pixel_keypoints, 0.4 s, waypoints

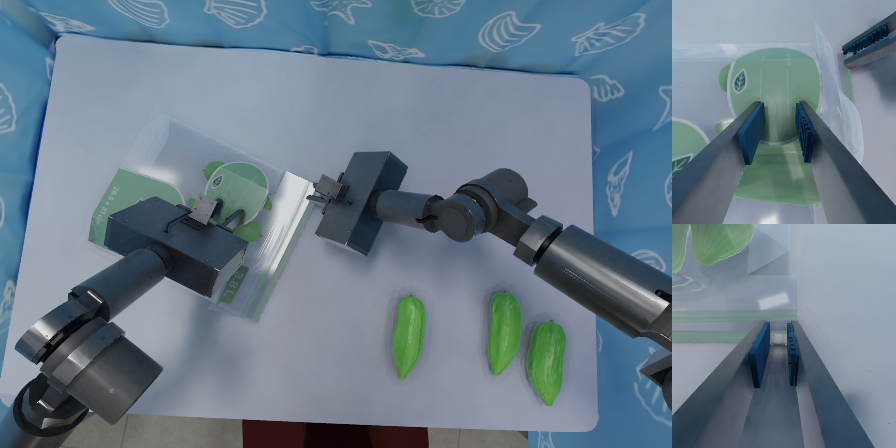R -31 -53 629, -55 -16 82, 43 -89 12, 15. L -175 -18 567, 19 -35 92, 90 44 -2, 29. Camera 637, 4 -12 -99

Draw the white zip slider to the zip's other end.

R524464500476475498491431502 L347529503406496503376474503
